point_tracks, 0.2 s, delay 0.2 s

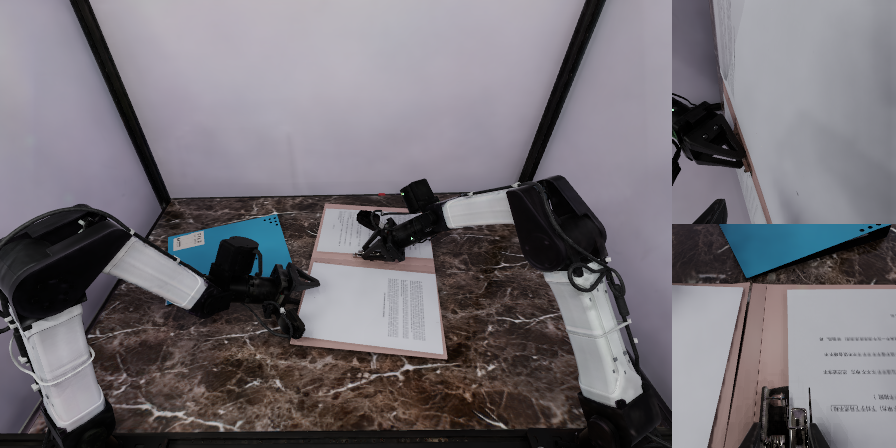R 79 70 872, -79 41 46, 12 -63 77, 28. L -61 155 759, 85 17 51, -42 80 43, 66. Camera 657, -2 -77 -64
0: (409.1, 232.9, 0.817)
1: (366.7, 258.4, 0.854)
2: (367.7, 245.4, 0.890)
10: (255.9, 290.1, 0.699)
11: (300.8, 307.6, 0.778)
12: (316.0, 280.0, 0.741)

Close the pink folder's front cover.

0: (408.5, 237.8, 0.829)
1: (367.0, 261.2, 0.870)
2: (367.7, 251.5, 0.898)
10: (256.2, 277.7, 0.712)
11: (303.0, 302.2, 0.769)
12: (314.5, 275.7, 0.752)
